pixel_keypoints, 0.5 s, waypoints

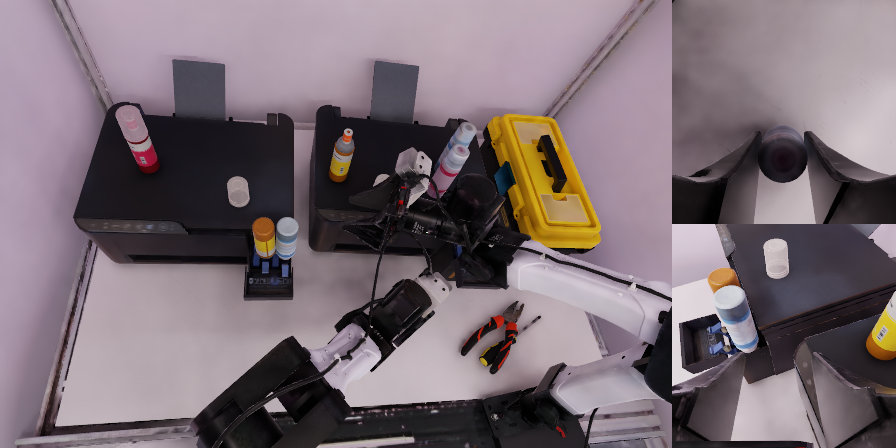R 27 -22 680, -96 -26 12, 28 -77 58, 58. L 131 190 818, 46 -6 88, 65 70 -29, 34. Camera 821, 15 -49 -86

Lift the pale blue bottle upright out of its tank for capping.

R563510510493524480497467475 L542695462571674468564662457
